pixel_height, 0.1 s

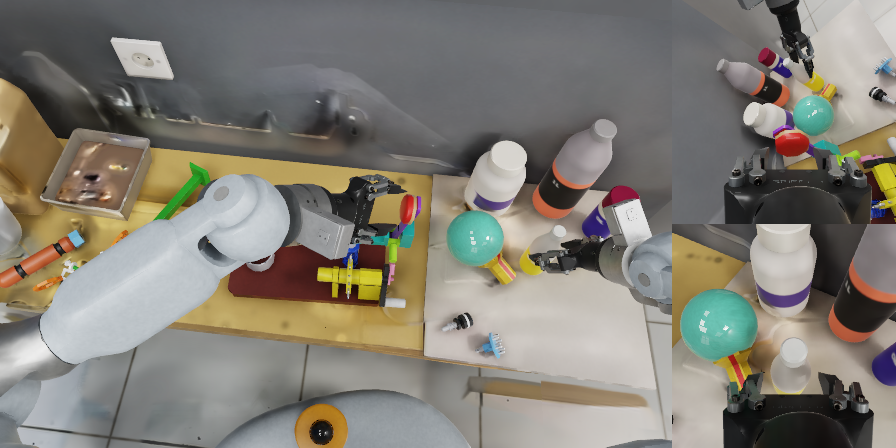R 396 900 410, -18 87 47, 93 1 36, 66. L 94 710 397, 66 64 39, -24 68 -69, 55. Camera 991, 0 89 46, 100 0 0

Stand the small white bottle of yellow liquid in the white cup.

R546251086500500500501 L397208282500500500501
